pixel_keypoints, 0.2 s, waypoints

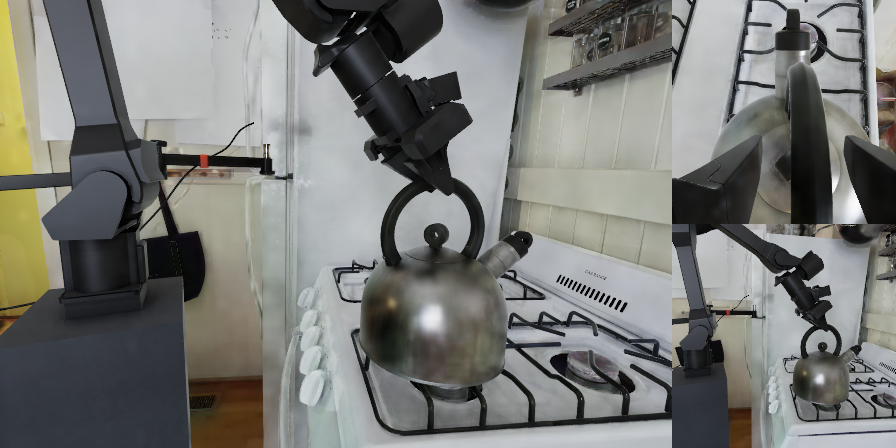R 127 -49 419, 59 76 26, 19 17 -97, 40. Camera 266, 3 -99 -17

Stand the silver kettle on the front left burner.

R547295491585421499612420489
